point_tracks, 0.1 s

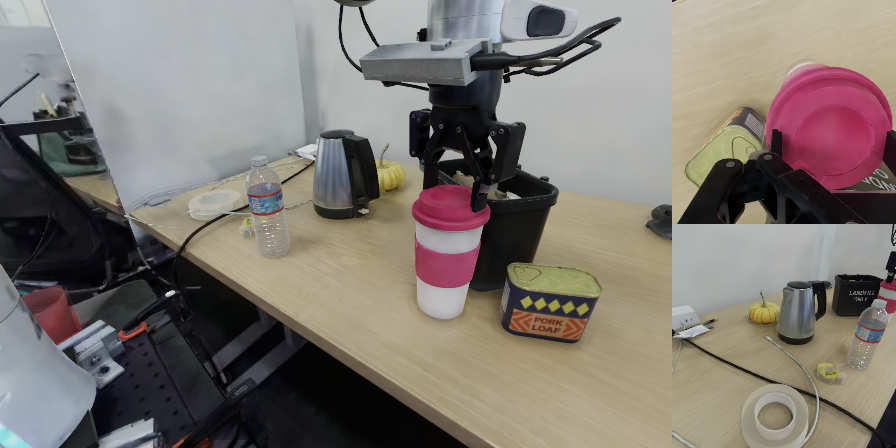R 149 -35 423, 7 88 47, -52 -37 77, 73. Camera 356, -6 -88 -47
0: (463.3, 97.2, 0.366)
1: (484.0, 209.1, 0.387)
2: (425.6, 186.2, 0.459)

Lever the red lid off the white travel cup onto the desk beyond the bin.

0: (461.7, 97.3, 0.367)
1: (467.9, 203.6, 0.403)
2: (434.9, 190.7, 0.443)
